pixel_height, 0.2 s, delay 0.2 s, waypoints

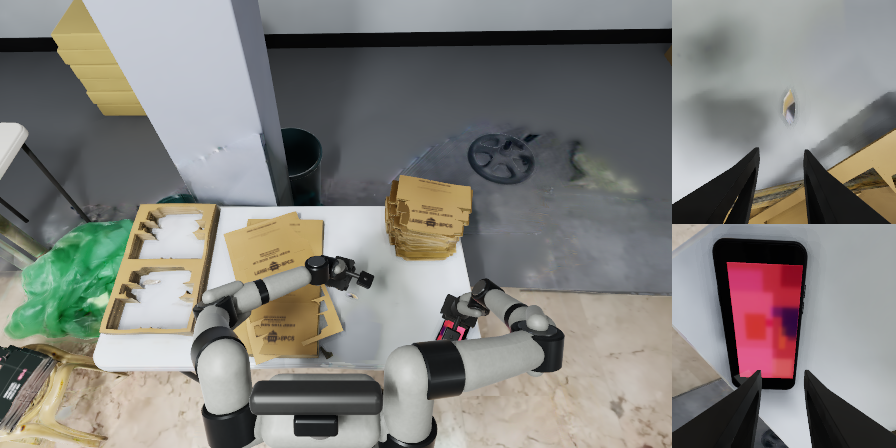R 350 1183 388, 0 100 0, -88 0 47, 33. L 16 1166 505, 23 97 -1, -39 9 -92, 34. Camera 1260, -1 85 53, 100 1 0

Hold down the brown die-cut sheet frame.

R444316078501498500499 L341282098497486493501
